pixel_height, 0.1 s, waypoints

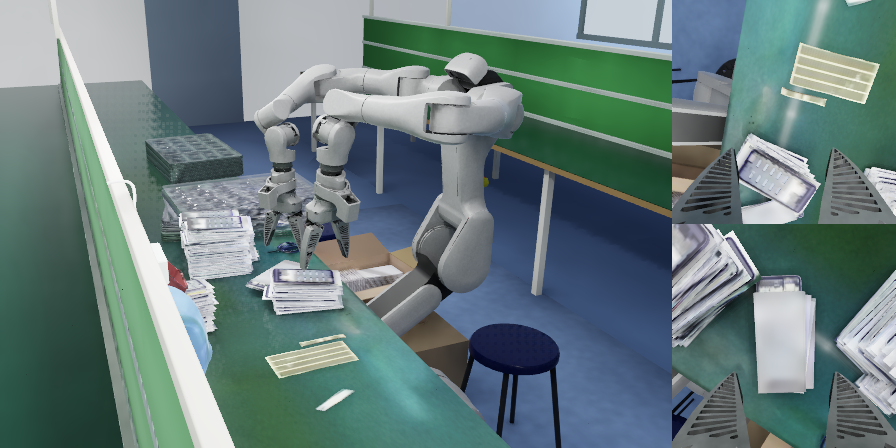R -153 770 1909, 0 100 0, -85 0 53, 119. L -29 679 1597, -8 99 11, -79 1 -61, 119. Camera 867, 0 34 94, 100 0 0

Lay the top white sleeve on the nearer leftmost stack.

R285247097501501500499 L323259190500500501499
